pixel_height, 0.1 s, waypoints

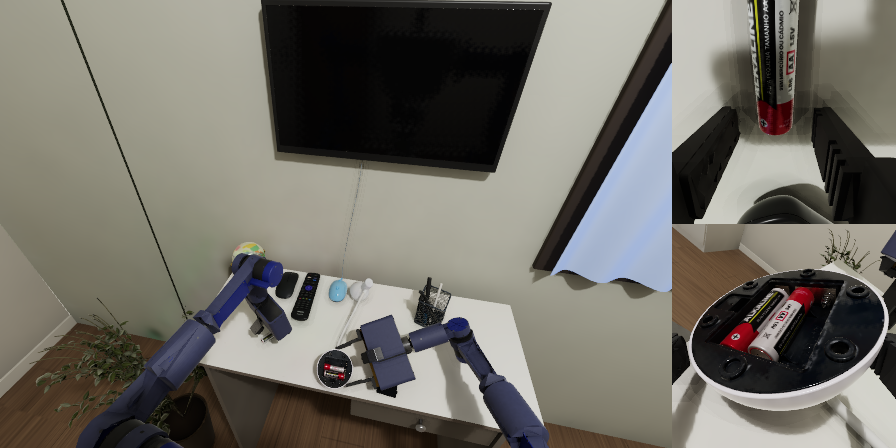R 30 740 423, -93 35 -14, -29 -44 85, 79. L -160 766 542, 14 98 12, -66 0 75, 32. Base. Camera 783, 0 59 80, 100 -1 0

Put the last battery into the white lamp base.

R346365044500500500487 L276330014500500500468 B500500500
